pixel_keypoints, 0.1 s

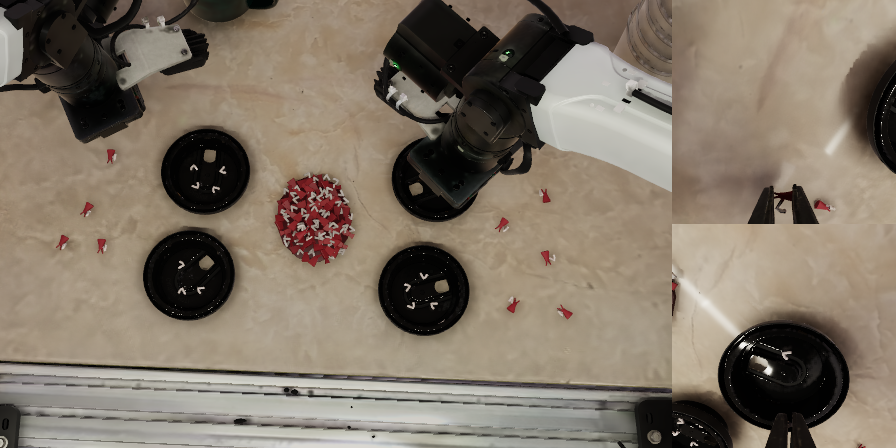R 114 -51 847, -9 24 97, 72 -65 23, 5. L -220 -119 879, 10 17 98, 41 89 -20, 13. Camera 860, 1 -24 -97

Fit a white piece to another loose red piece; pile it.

R666353477594402475609385476 L272277465346321468338279462
